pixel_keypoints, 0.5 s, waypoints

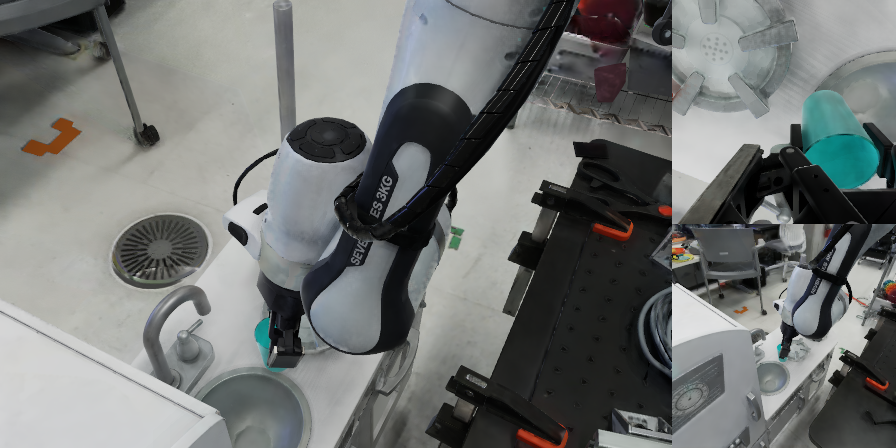R -76 148 840, -20 66 73, 10 75 -65, 47. Camera 820, 0 -65 -76

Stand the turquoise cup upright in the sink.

R419690491407752475411783506
